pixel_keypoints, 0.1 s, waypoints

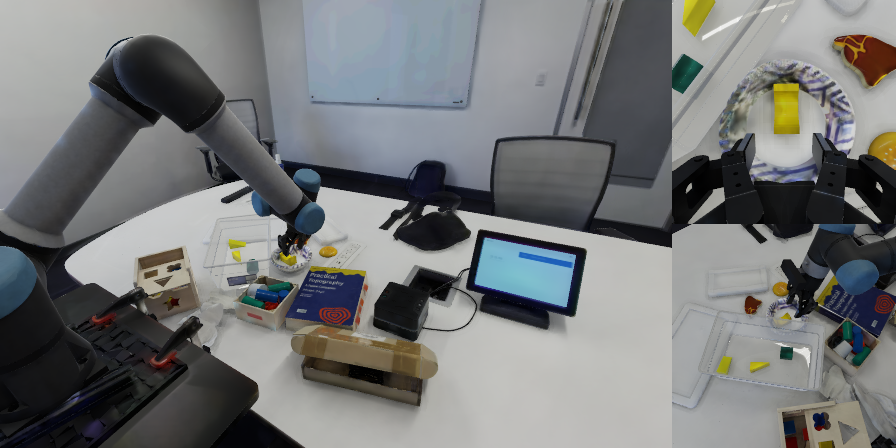R -144 82 1097, -23 72 66, 70 -35 62, 51. Camera 656, -3 -88 -47

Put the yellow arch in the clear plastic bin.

R463501504450544507465533501
